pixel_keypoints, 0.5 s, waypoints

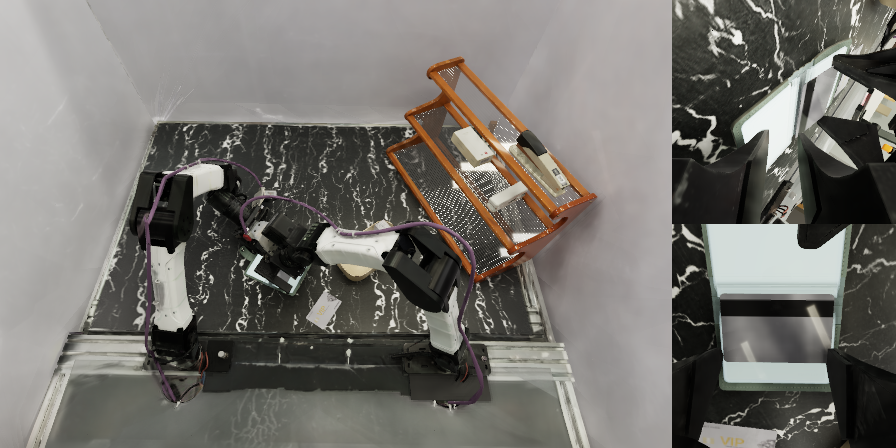R -123 121 974, -46 27 85, 43 -77 47, 85. L -194 66 1010, 70 61 37, 58 -20 -79, 22. Camera 931, 1 -51 -86

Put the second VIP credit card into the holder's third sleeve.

R467553498442591501460545497 L393494499432534499425537505
